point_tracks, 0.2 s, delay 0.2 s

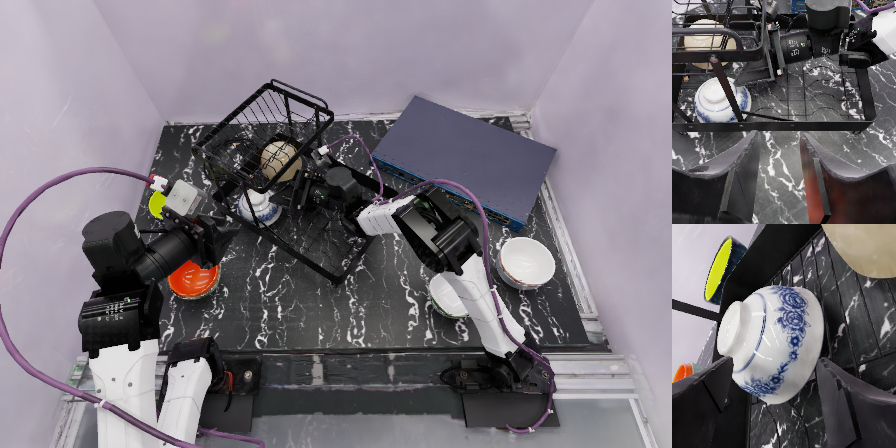R -141 -67 957, -87 -30 38, 40 0 91, 63. L -195 3 661, 55 -55 63, 83 47 -31, 31. Camera 850, -2 -51 -86
0: (321.3, 211.3, 0.911)
1: (272.2, 196.9, 0.919)
2: (289.6, 198.9, 0.995)
10: (170.5, 268.1, 0.585)
11: (237.0, 232.7, 0.653)
12: (216.1, 219.2, 0.669)

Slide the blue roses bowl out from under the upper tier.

0: (329.3, 211.6, 0.885)
1: (277.8, 199.3, 0.890)
2: (294.4, 200.1, 0.966)
10: (170.5, 268.1, 0.585)
11: (237.0, 232.7, 0.653)
12: (216.1, 219.3, 0.669)
